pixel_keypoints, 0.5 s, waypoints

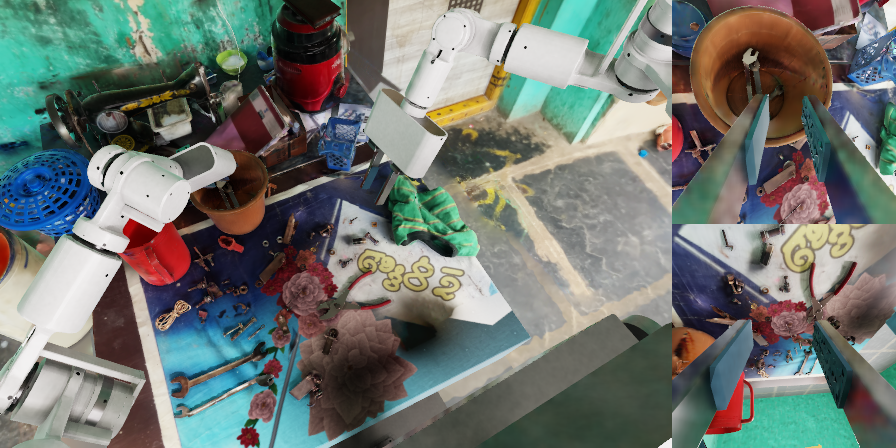R 76 -67 836, -32 73 61, 51 67 -54, 41. L -238 -88 827, 13 -6 99, 91 -38 -14, 23. Camera 893, 0 -51 -86

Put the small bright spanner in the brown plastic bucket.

R562375500528435502547466498 L351428493389429495372439493
